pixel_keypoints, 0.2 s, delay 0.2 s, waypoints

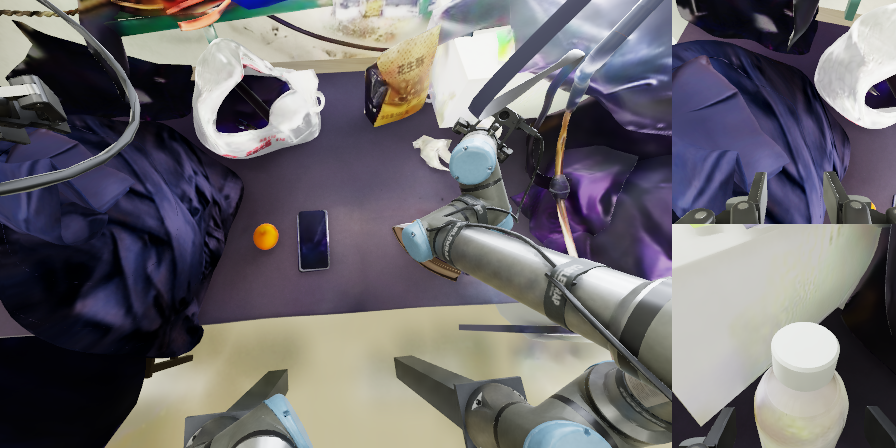R 390 -235 753, 50 -41 76, 77 61 -17, 88. L -363 -116 350, -18 -10 98, 94 -32 14, 43. Camera 745, 4 -32 -95

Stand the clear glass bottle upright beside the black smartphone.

R642378509637355503658376512 L111304498230348499179367499
